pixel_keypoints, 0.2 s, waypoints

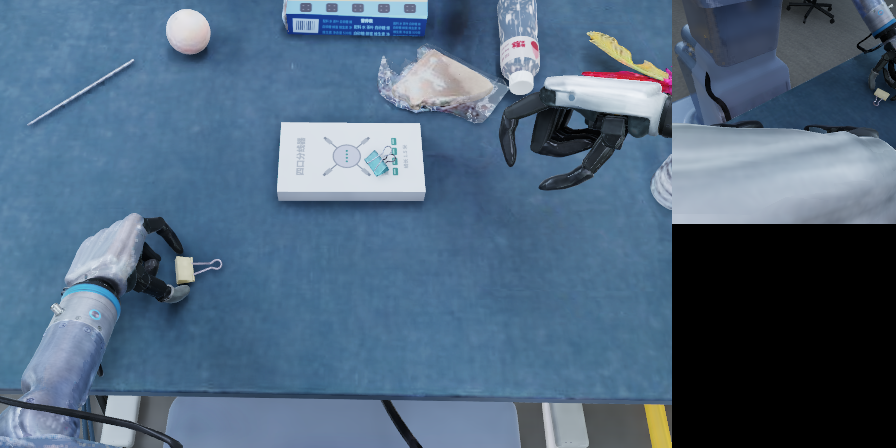R 189 -51 618, -63 77 8, -75 -63 20, 32, tips -15 101 105, -34 129 127, -33 76 79, -49 76 68, -62 75 55. L -193 54 773, 66 23 72, -21 -86 47, 47, tips 6 92 118, 24 131 140, 30 74 94, 41 75 75, 56 74 64. Camera 715, 0 -47 -88

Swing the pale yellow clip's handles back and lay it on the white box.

R772278500711445501672401499t500500500i500500500 L252537500342537497346597504t500501498i500498500
